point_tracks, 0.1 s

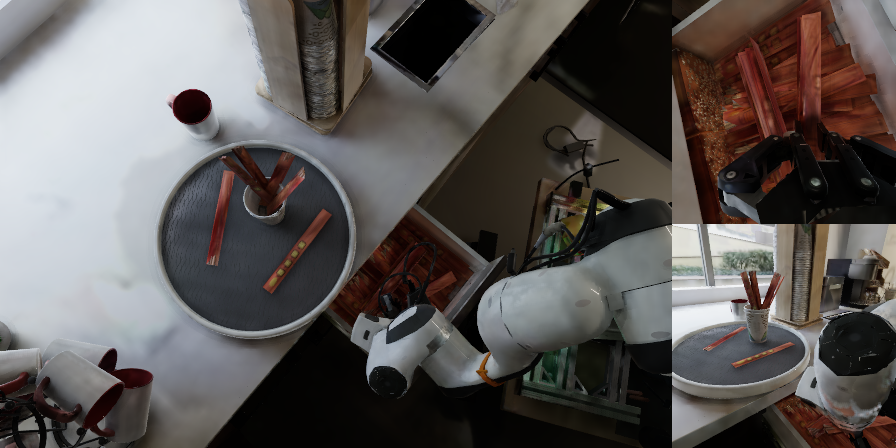R 154 197 1200, 18 -24 95, 45 88 14, 17. Camera 1131, 0 -24 -97
0: (397.4, 328.7, 1.085)
1: (397.0, 299.9, 1.197)
2: (403.8, 313.2, 1.202)

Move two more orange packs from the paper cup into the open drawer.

0: (397.4, 328.4, 1.084)
1: (398.2, 302.0, 1.196)
2: (402.6, 310.7, 1.200)
